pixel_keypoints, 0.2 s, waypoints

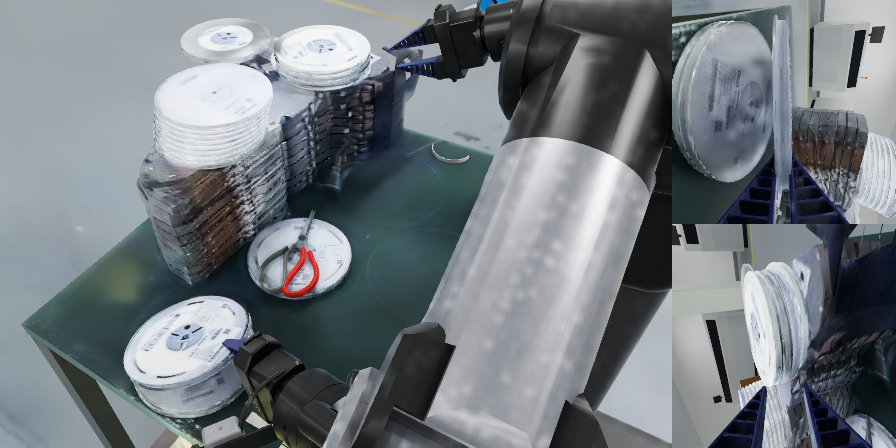R 109 -290 1008, -84 1 54, 35 77 53, 33. L -141 164 764, -70 -22 68, -24 -83 -51, 11. Camera 733, -1 -72 -70

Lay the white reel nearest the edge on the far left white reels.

R628233500558228499567274501 L453738502393674505398691498
